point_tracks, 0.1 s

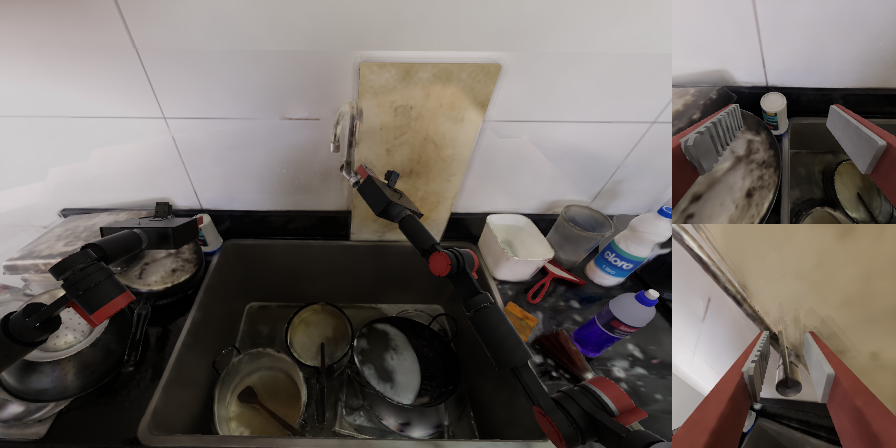R 74 -126 717, -43 -69 59, 68 19 71, 27. L -364 -8 692, 1 -22 98, 100 0 -1, 69. Base. Head 0 44. Camera 671, 0 -72 -69
0: (392.3, 204.3, 0.647)
1: (360.1, 169.8, 0.701)
2: (371.7, 175.8, 0.734)
10: (151.4, 233.4, 0.575)
11: (201.8, 220.7, 0.692)
12: (164.7, 220.8, 0.693)
base: (0.000, 0.000, 0.000)
head: (0.000, 0.767)

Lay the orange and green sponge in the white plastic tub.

0: (392.8, 204.9, 0.644)
1: (360.3, 170.1, 0.697)
2: (372.1, 176.1, 0.732)
10: (151.4, 233.4, 0.575)
11: (201.9, 220.6, 0.692)
12: (164.5, 220.7, 0.693)
head: (0.000, 0.766)
